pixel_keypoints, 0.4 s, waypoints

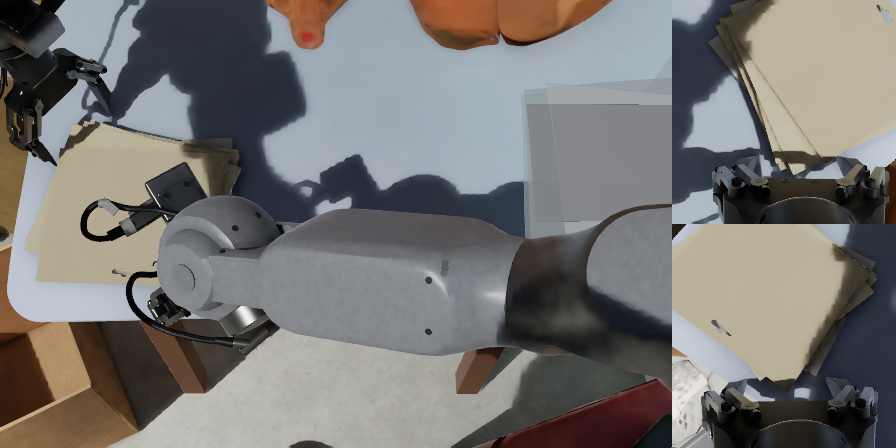R -141 68 988, -18 15 97, 83 -50 23, 88. L -300 -101 1065, 18 52 83, -59 73 -33, 88. Camera 934, 0 -41 -91

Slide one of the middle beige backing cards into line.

R376568496329625496413549497 L202270495215420495279328495
